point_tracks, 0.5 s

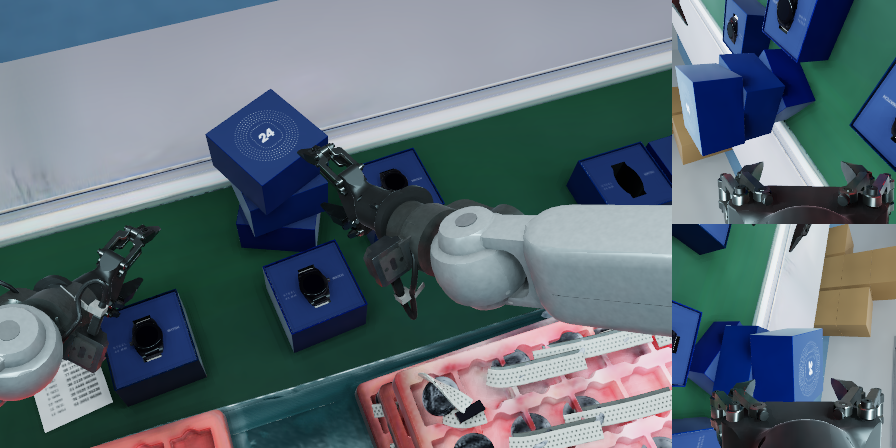R -30 -59 945, -57 -30 76, -33 -77 -55, 88. L -262 43 992, 28 -31 91, -38 83 40, 88. Camera 1036, 0 -52 -86
0: (367.9, 204.3, 0.853)
1: (327.0, 210.9, 0.974)
2: (298.4, 145.7, 0.915)
10: (97.5, 288.9, 0.884)
11: (137.4, 285.9, 1.014)
12: (159.1, 222.7, 0.971)

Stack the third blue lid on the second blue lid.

0: (377.4, 208.1, 0.846)
1: (335.6, 214.7, 0.968)
2: (306.8, 148.2, 0.908)
10: (97.6, 288.8, 0.884)
11: (137.4, 286.2, 1.015)
12: (159.3, 222.4, 0.971)
